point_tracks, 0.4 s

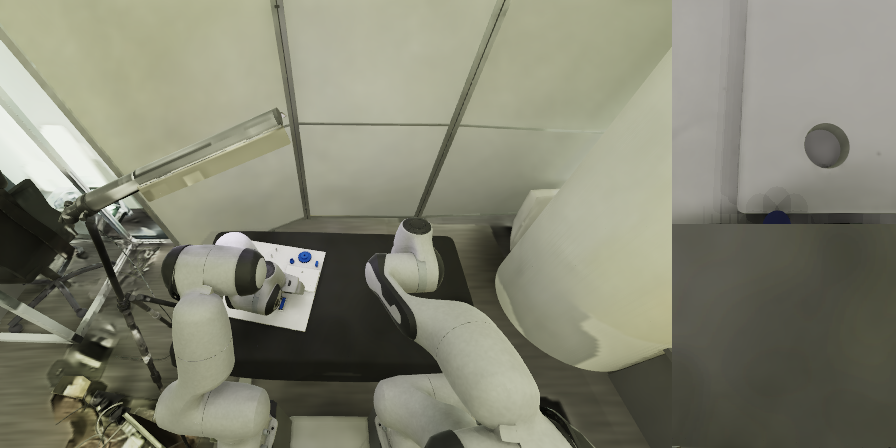R 198 186 910, 0 65 76, 100 -4 3, 78. L -226 279 1213, 5 44 90, 98 14 -12, 29. Camera 1116, 0 -66 -75
0: (404.9, 261.5, 0.819)
1: (382.9, 282.7, 0.909)
2: (413.3, 281.4, 0.912)
10: (276.2, 282.2, 1.106)
11: (288.4, 290.4, 1.210)
12: (277.5, 288.5, 1.216)

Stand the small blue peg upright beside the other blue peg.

10: (276.0, 282.1, 1.102)
11: (285.0, 289.8, 1.208)
12: (280.5, 289.0, 1.211)
